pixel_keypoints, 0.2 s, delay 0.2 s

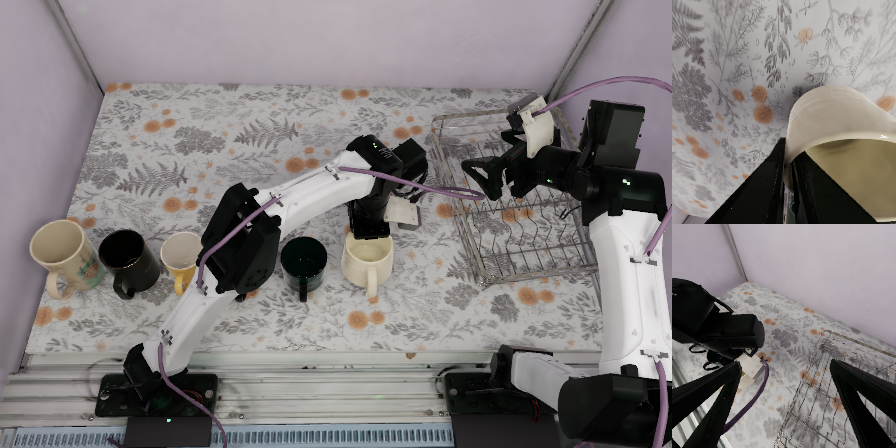R 242 -115 781, -57 -32 75, 77 -53 35, 92. L 59 13 981, -2 43 90, 8 90 -43, 8. Camera 939, 4 -51 -86

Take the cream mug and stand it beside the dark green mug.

R720422516629425524680377522 L535474495527525497527511494
